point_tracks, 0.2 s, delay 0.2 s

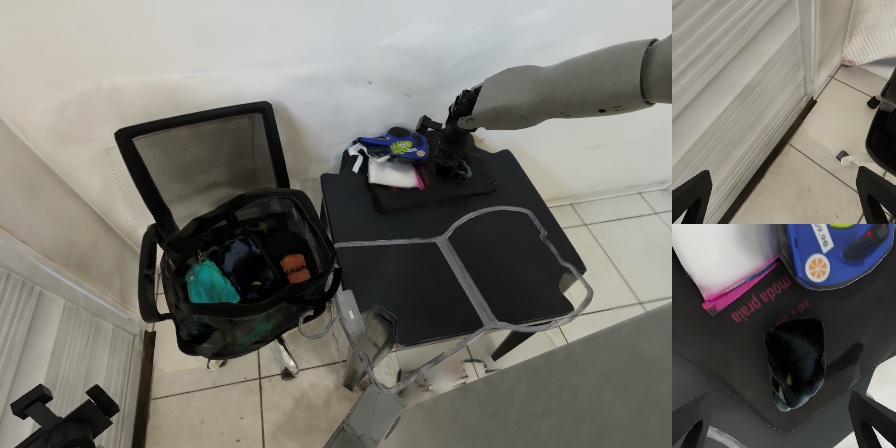R 321 -210 957, 6 26 96, 39 -89 22, 81. L -504 354 627, -64 -4 77, 67 -53 52, 89. Base. Head -49 57. Camera 838, 1 -54 -84
0: (459.5, 128.7, 0.842)
1: (441.5, 166.2, 0.946)
2: (452.6, 136.6, 0.968)
10: (70.5, 447.0, 0.534)
11: (99.2, 388.8, 0.655)
12: (36.4, 436.8, 0.598)
base: (0.000, 0.000, 0.000)
head: (-0.863, 1.001)

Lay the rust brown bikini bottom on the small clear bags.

0: (448.8, 135.3, 0.826)
1: (428.9, 172.2, 0.930)
2: (442.1, 143.2, 0.953)
base: (0.000, 0.000, 0.001)
